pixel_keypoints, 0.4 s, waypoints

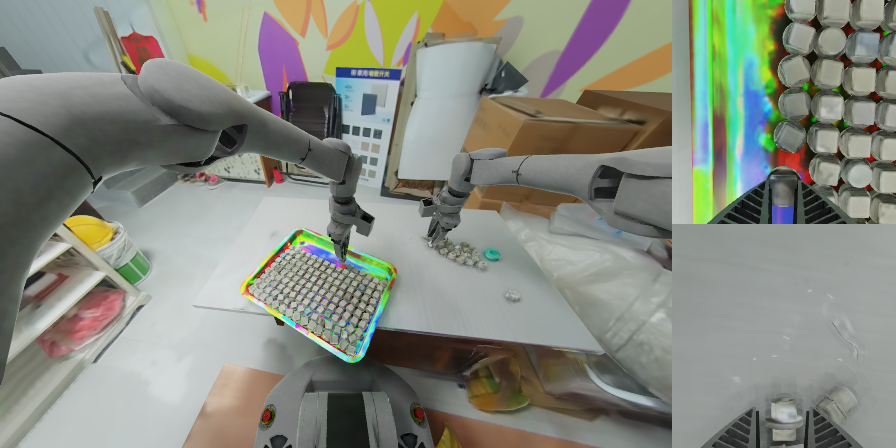R 383 56 829, 4 65 76, -3 -76 65, 30. L 22 109 741, 0 75 66, -48 58 -66, 15. Base. Camera 646, 0 -75 -66

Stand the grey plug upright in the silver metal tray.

R605492507598531502593513511 L507511507505551511507544501
